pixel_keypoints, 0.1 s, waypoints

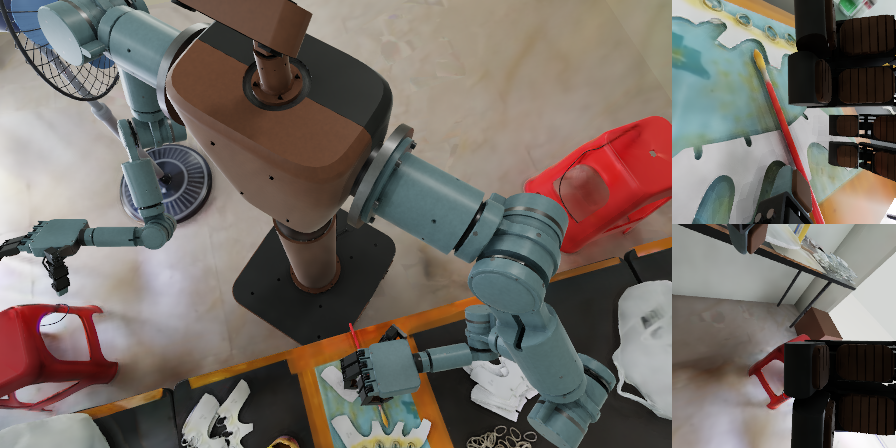R -697 130 955, -14 88 45, 95 25 -20, 145, tips -79 -43 124, -125 -204 92, -101 -218 86, -14 -82 62, 5 -92 53. L 63 347 947, -9 58 81, -85 37 -37, 35, tips -72 78 104, -75 122 111, -52 134 110, -12 82 61, 8 92 53. Base. Camera 1034, 0 -34 -94

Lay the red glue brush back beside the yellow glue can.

R199516500182567500237596500t500500500m500500500 L536695480516729480538709484t500500500i500500500m500500500r500500500 B500500500
